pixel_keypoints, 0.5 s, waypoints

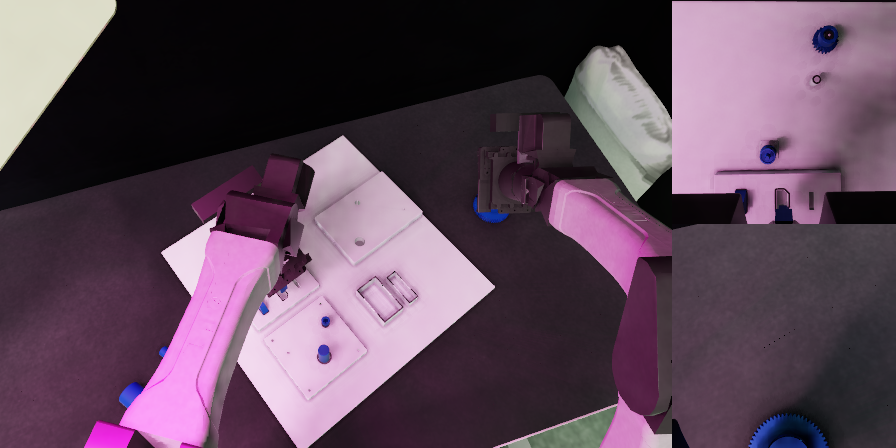R 269 -37 850, -3 -17 99, 100 -3 3, 50. L -81 88 737, -20 19 96, 78 -56 27, 10. Camera 757, 0 -47 -88

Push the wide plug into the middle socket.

R687483500640469500678467500 L454583520449587515439599518
